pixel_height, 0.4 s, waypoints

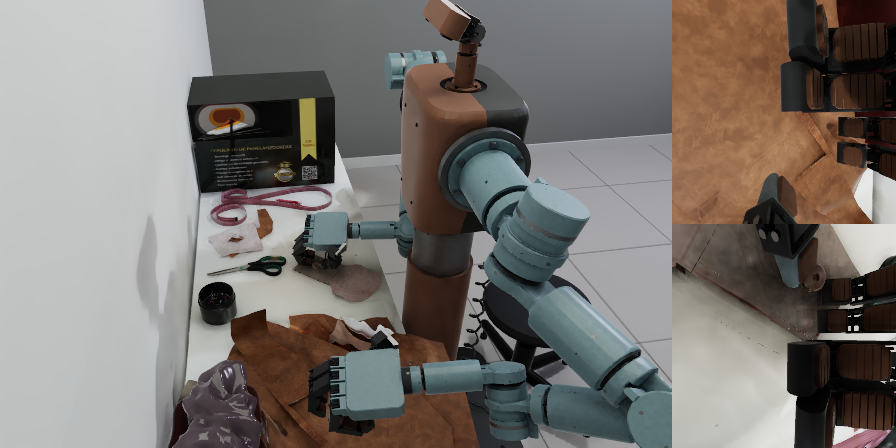R -59 930 1169, 2 98 18, 88 7 -47, 19, tips -70 -79 102, -73 -110 110, -49 -116 106, -14 -81 61, 5 -92 53. L 20 793 623, 6 97 25, -92 15 -36, 60, tips -74 72 109, -83 141 115, -60 154 113, -12 83 61, 8 92 53. Camera 943, 0 56 83, 100 0 0

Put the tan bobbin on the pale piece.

R314262017500500500518t498504504i497494503m495487506r500500500l500500500 L347395151500500500501t500501499i500499500m500500500r500500500
